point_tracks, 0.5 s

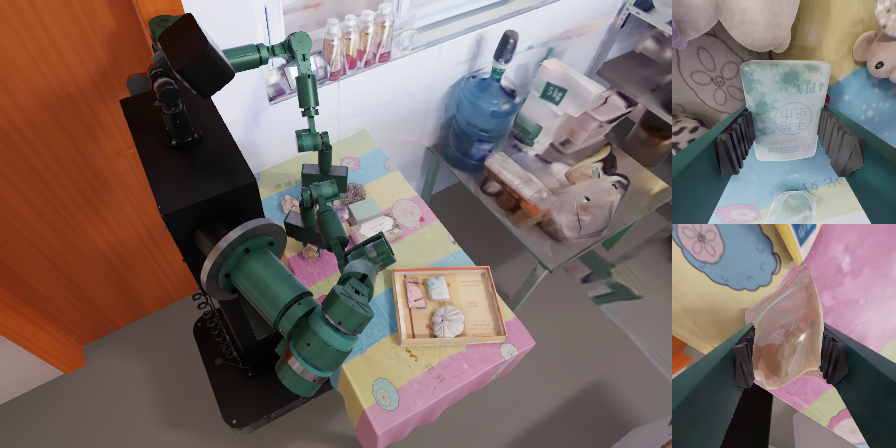R -74 84 1420, 3 53 85, 93 30 -22, 40. L -41 -82 1543, -3 57 82, -100 -6 1, 49. Camera 1230, 0 -58 -81
0: (310.6, 230.8, 1.318)
1: (305.0, 247.0, 1.426)
2: (321.8, 252.7, 1.413)
10: (324.7, 178.7, 1.445)
11: (314.7, 200.3, 1.544)
12: (334.1, 201.6, 1.543)

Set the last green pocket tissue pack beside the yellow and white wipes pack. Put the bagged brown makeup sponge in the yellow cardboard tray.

0: (310.7, 223.9, 1.283)
1: (310.5, 242.9, 1.387)
2: (316.3, 244.9, 1.382)
10: (324.4, 174.3, 1.426)
11: (320.3, 196.8, 1.525)
12: (327.9, 197.3, 1.524)
